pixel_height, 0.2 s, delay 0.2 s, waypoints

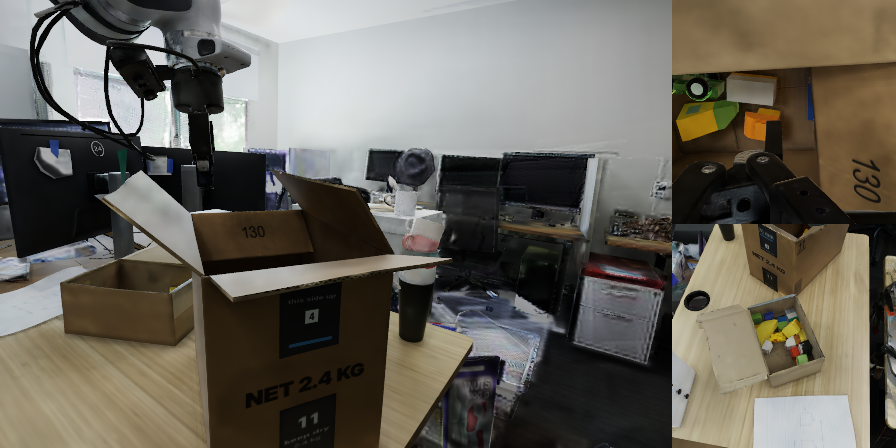R -204 61 560, 10 99 -14, -29 16 94, 62. Camera 382, 1 20 98, 100 -5 0

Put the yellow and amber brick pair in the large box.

R196191301485455498501
